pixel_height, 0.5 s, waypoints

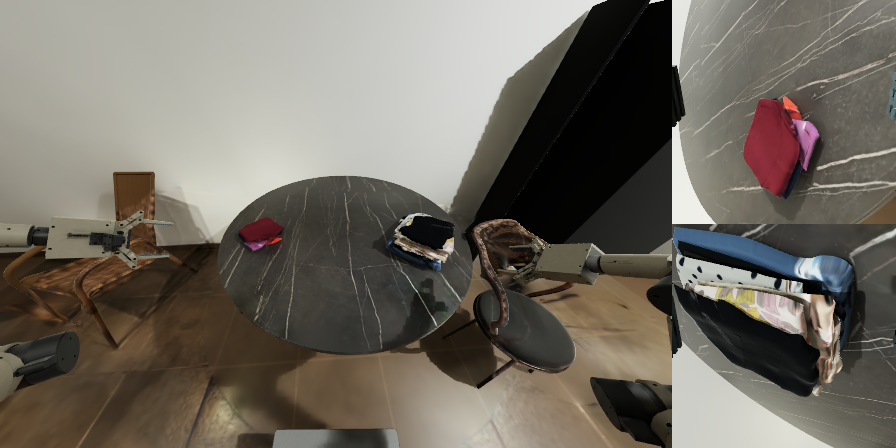R 522 446 387, -15 72 68, -60 48 -64, 76. L -447 346 374, 67 53 52, -11 77 -63, 76. Base. Camera 650, 0 62 79, 100 0 0

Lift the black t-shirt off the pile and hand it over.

R505260203500500500500 L171240303500500500500 B523510500
